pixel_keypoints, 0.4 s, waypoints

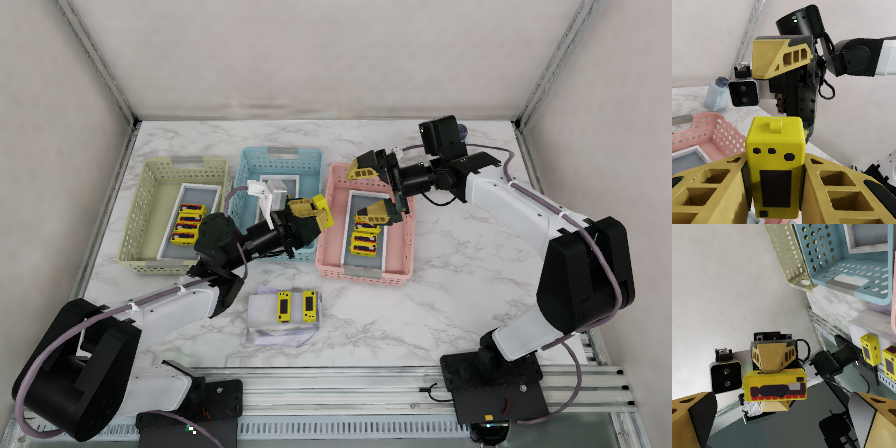R 39 -55 748, -96 24 14, 28 78 56, 82. L -28 -25 718, 89 -43 17, 39 48 -79, 25. Camera 856, 1 -51 -86

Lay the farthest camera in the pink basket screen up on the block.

R603433468531422472545469515 L399566445463532512454523499
